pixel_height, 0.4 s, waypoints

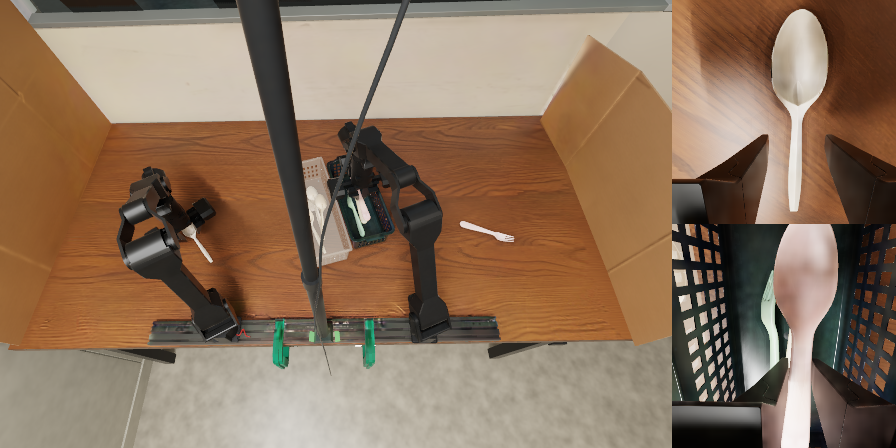R 62 841 548, 1 100 0, 97 -1 26, 12. L -436 874 439, -1 100 2, 77 0 64, 36. Camera 915, -1 88 48, 100 1 0

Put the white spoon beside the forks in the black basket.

R360199061500500500488 L193237032500500500500
